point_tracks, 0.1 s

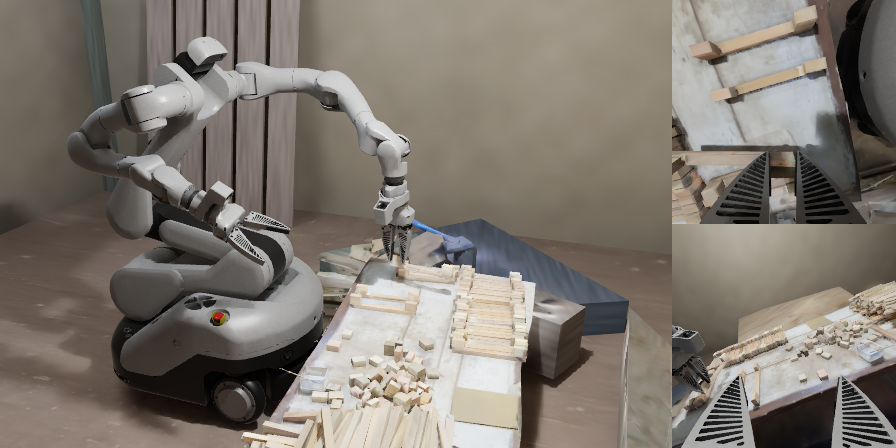R -159 55 1671, 87 48 -14, -43 58 -69, 119. L 181 99 1939, 7 90 43, -85 -17 50, 32. Camera 849, 0 -94 -34
0: (234.4, 223.1, 1.688)
1: (287.1, 229.6, 1.719)
2: (260.1, 262.3, 1.623)
10: (395.7, 220.6, 1.888)
11: (389.2, 255.5, 1.952)
12: (404.9, 258.9, 1.926)

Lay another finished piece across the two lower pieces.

10: (393.6, 222.0, 1.876)
11: (392.4, 257.1, 1.938)
12: (401.3, 260.8, 1.910)
